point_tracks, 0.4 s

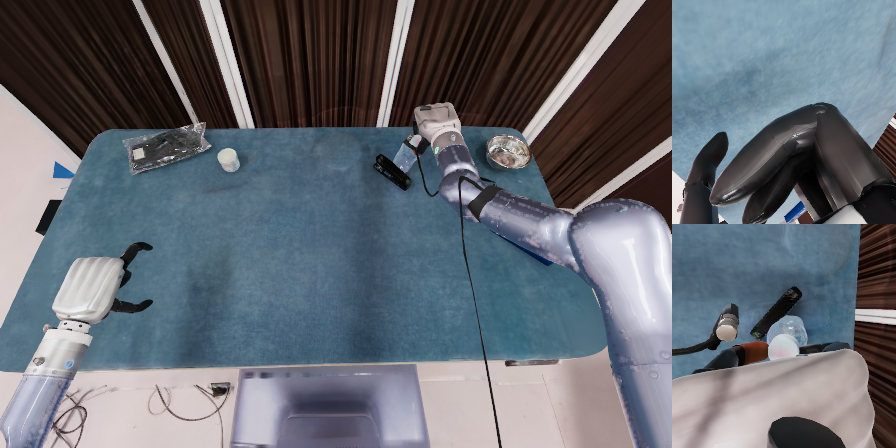R 198 -200 741, -21 23 95, 2 -97 24, 30, tips 2 94 118, -10 121 148, -15 76 83, -32 81 78, -49 78 72. L -371 101 595, 42 2 91, 0 -100 3, 95, tips 10 70 139, 22 153 144, 24 81 83, 41 86 74, 58 82 68. Camera 725, 1 -48 -88
0: (444.2, 113.7, 0.627)
1: (417.7, 151.3, 0.735)
2: (416.8, 132.7, 0.747)
3: (0.002, 0.094, 0.118)
4: (-0.010, 0.121, 0.148)
5: (-0.015, 0.076, 0.083)
6: (-0.032, 0.081, 0.078)
7: (-0.049, 0.078, 0.072)
10: (72.2, 285.7, 0.486)
11: (146.8, 246.4, 0.596)
12: (145.8, 305.4, 0.593)
13: (0.010, 0.070, 0.139)
14: (0.022, 0.153, 0.144)
15: (0.024, 0.081, 0.083)
16: (0.041, 0.086, 0.074)
17: (0.058, 0.082, 0.068)

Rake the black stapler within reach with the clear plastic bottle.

0: (444.8, 114.1, 0.627)
1: (418.1, 145.8, 0.739)
2: (417.7, 138.4, 0.744)
